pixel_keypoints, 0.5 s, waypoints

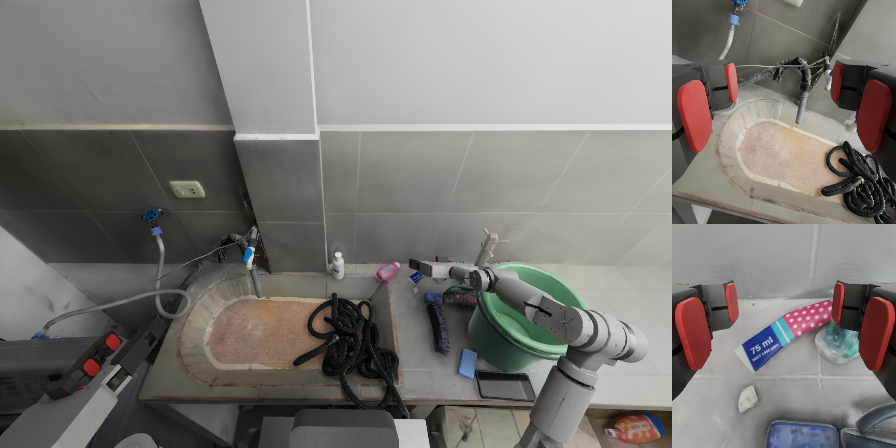R 397 172 1290, -3 2 100, 100 6 3, 106. L -487 261 706, 1 -41 91, 95 -30 -14, 106. Camera 1109, -2 -70 -71

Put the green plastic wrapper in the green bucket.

R600566512576559511604561511 L263726502322652502278671502
